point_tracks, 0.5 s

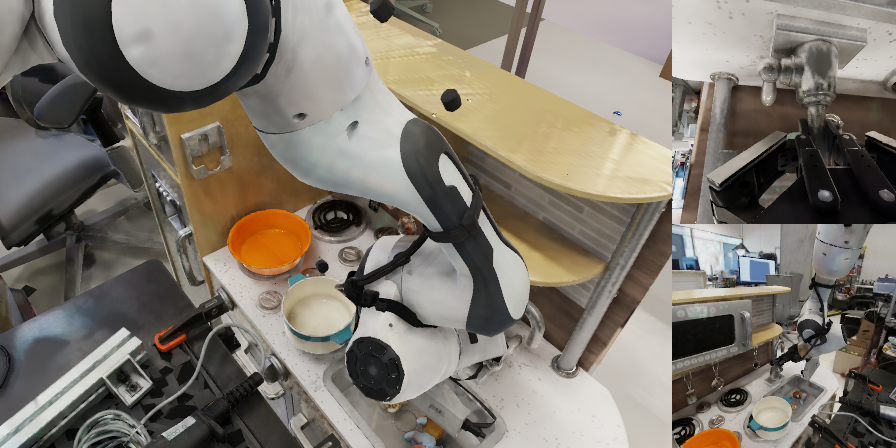R 225 151 824, 55 1 84, -75 -45 49, 19. Camera 777, 0 -72 -69
0: (452.5, 333.8, 0.723)
1: (491.6, 327.9, 0.814)
2: (469.4, 314.3, 0.833)

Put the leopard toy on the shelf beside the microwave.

0: (451.1, 331.3, 0.725)
1: (500.4, 333.8, 0.806)
2: (462.2, 308.0, 0.842)
